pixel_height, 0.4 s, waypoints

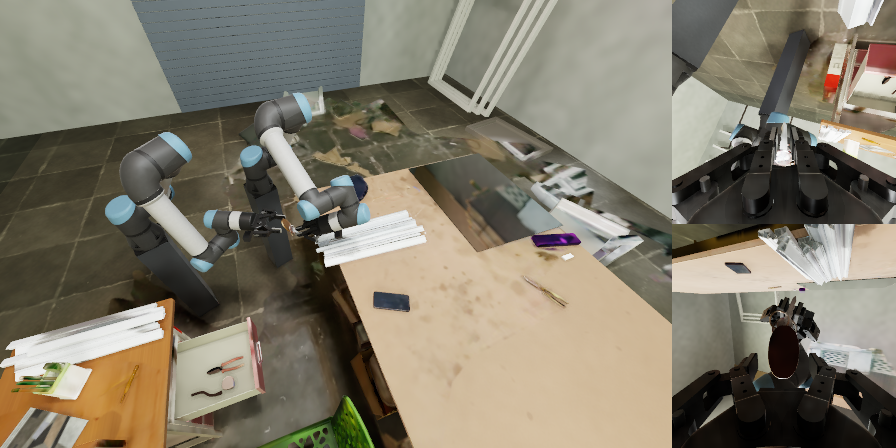R -221 801 680, 100 -1 -9, 9 1 100, 60. L -148 856 685, -88 47 8, 9 32 -94, 15. Camera 1336, 0 76 65, 100 0 0

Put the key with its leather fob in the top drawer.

R284224532500500500457 L300231480500500500485
